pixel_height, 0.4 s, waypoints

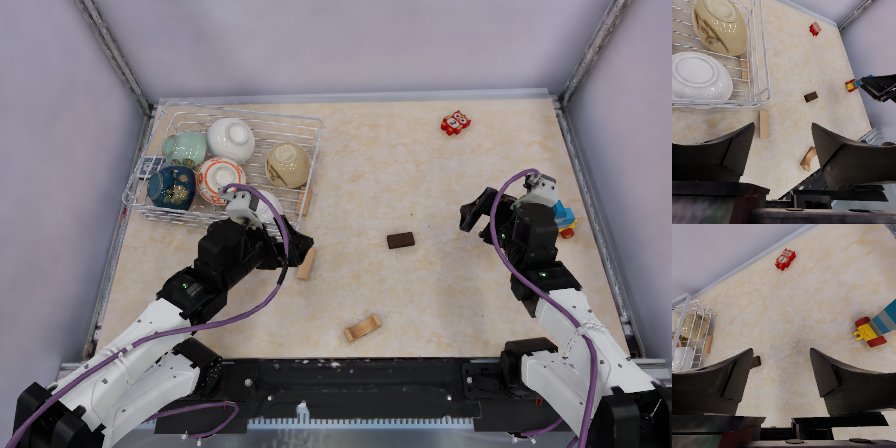R 283 820 470, -4 41 91, 92 38 -13, 88. L -118 800 406, 49 42 77, 83 -48 -26, 88. Camera 957, -3 88 48, 100 3 0

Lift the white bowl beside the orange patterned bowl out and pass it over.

L285229171491500517488
